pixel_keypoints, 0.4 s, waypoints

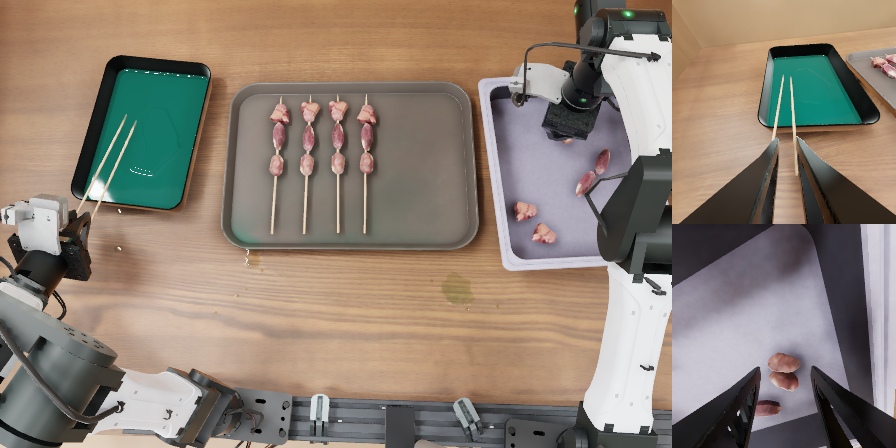R 360 -165 917, 5 26 96, 36 -91 23, 52. L -390 -7 863, 14 -66 74, 99 15 -5, 19. Camera 880, -4 -30 -95

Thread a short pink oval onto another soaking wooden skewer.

R746301523713386518725327520 L215581520270502519243497521
